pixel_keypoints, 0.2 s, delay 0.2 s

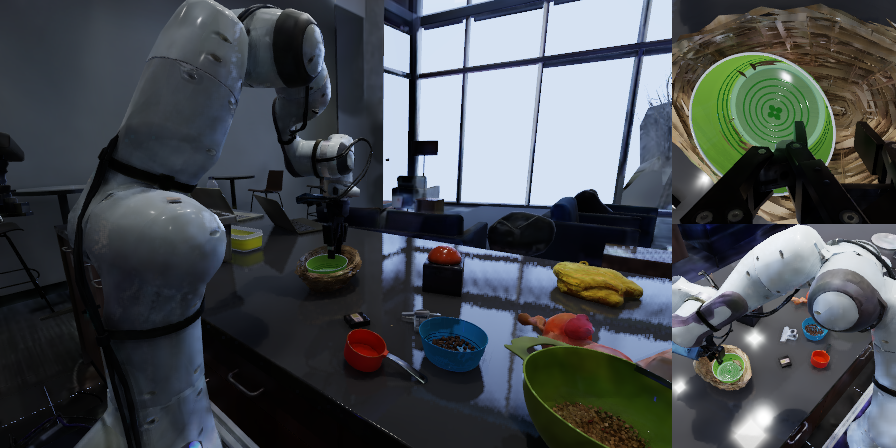R -5 90 971, -6 100 6, 39 -3 92, 42. Camera 370, -2 -98 -21

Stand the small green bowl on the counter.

R502489501495550508502546500
